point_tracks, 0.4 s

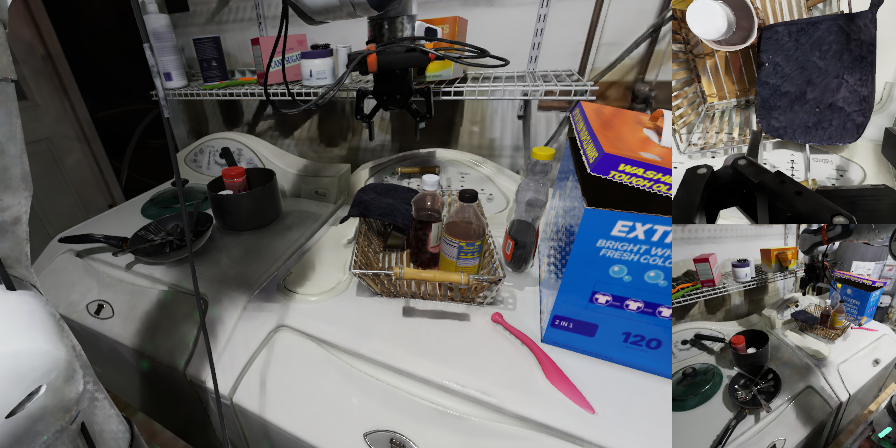R 118 -169 699, 10 87 49, -94 -8 33, 84. Camera 452, -7 -86 -51
0: (392.9, 77.8, 0.640)
1: (419.8, 141.1, 0.682)
2: (368.9, 141.0, 0.716)

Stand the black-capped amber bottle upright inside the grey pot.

0: (468.5, 72.2, 0.495)
1: (492.5, 157.5, 0.527)
2: (429.5, 147.3, 0.587)
